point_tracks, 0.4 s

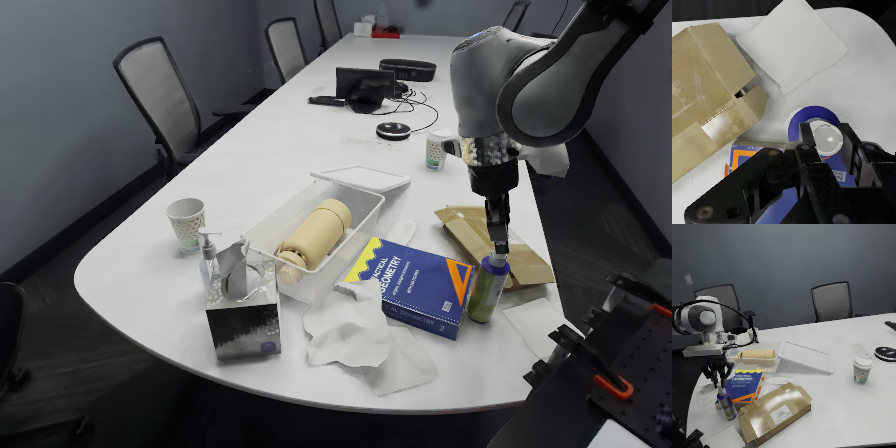R 295 33 693, 31 84 46, -35 54 -76, 24. Camera 606, 2 -82 -57
0: (494.2, 182.8, 0.638)
1: (502.8, 235.7, 0.709)
2: (502.1, 250.1, 0.676)

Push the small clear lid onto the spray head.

0: (493.5, 185.7, 0.640)
1: (502.5, 233.5, 0.724)
2: (501.4, 258.5, 0.665)
